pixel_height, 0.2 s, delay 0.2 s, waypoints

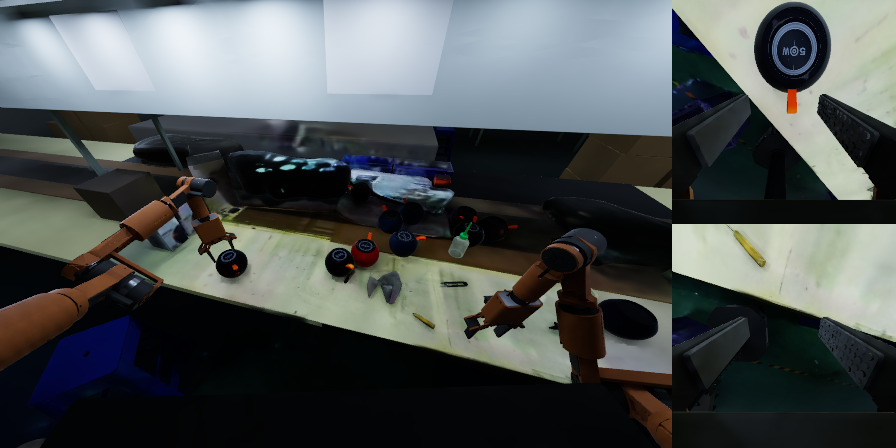R 386 622 260, -1 100 3, 100 1 4, 73. L -468 642 584, 0 100 1, 76 0 65, 70. Base. Camera 789, -2 64 77, 100 3 0

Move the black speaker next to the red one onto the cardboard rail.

R482334167500500500500 L224256147499499499502 B517511521
